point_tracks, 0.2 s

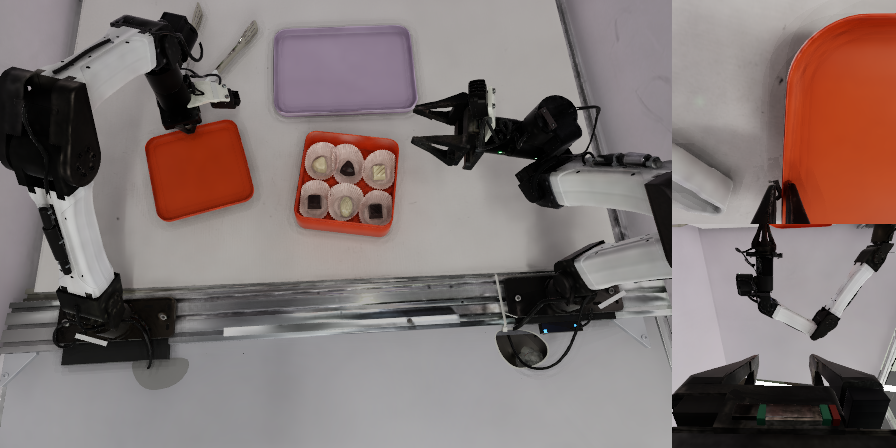R 132 -153 753, -99 -14 -3, -12 94 -33, 49. L -293 -193 968, -1 37 93, 29 89 -35, 2. Camera 890, 0 -34 -94
0: (497.1, 136.1, 0.756)
1: (422.6, 106.2, 0.764)
2: (419.9, 145.0, 0.741)
10: (171.2, 89.8, 0.857)
11: (190.4, 132.0, 0.964)
12: (188.4, 123.0, 0.972)

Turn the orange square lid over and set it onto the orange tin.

0: (497.2, 136.1, 0.756)
1: (422.6, 106.2, 0.764)
2: (419.9, 145.1, 0.741)
10: (167.0, 82.5, 0.836)
11: (187.8, 124.2, 0.945)
12: (185.9, 115.7, 0.952)
